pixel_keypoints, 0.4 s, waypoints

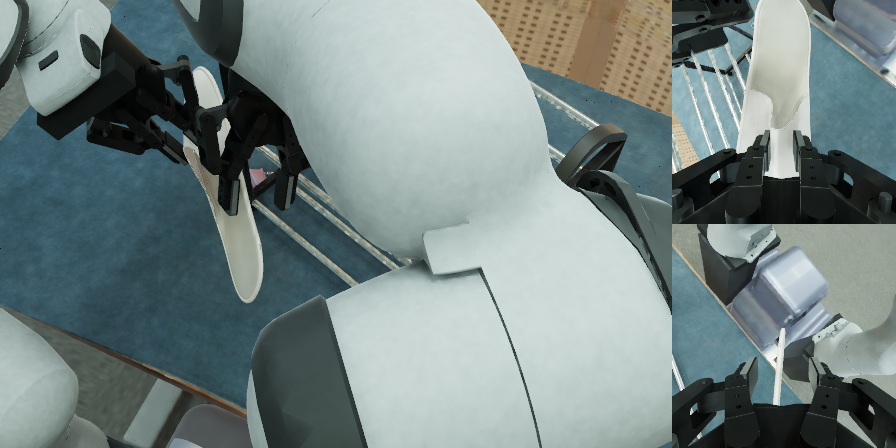R -76 -28 806, -14 90 41, -86 10 -50, 47. L -157 -85 873, 52 50 69, -83 49 27, 19. Camera 1013, 0 -56 -83

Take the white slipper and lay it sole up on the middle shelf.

R435274501456450502389459500 L262275497337391495352376501
